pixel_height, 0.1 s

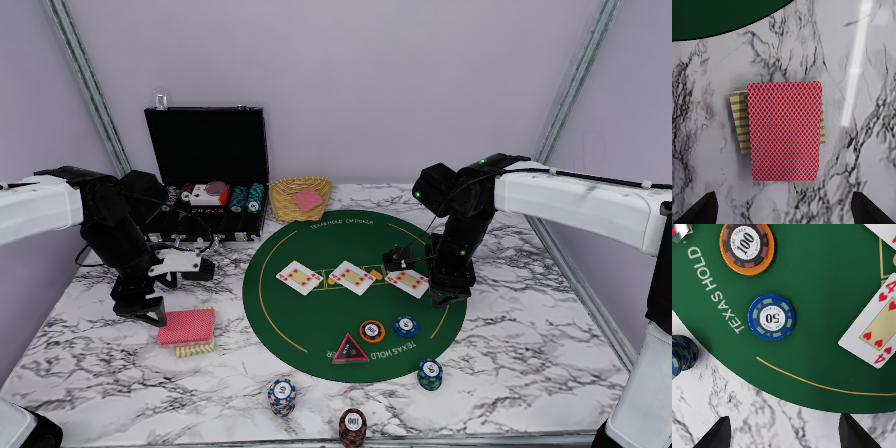R 188 528 437, -11 99 1, 11 0 99, 61. L -292 531 405, 18 98 1, 11 -1 -99, 79. Camera 637, 1 65 76, 100 -1 0

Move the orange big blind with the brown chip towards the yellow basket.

R444286124500501504501 L164302106500500500501
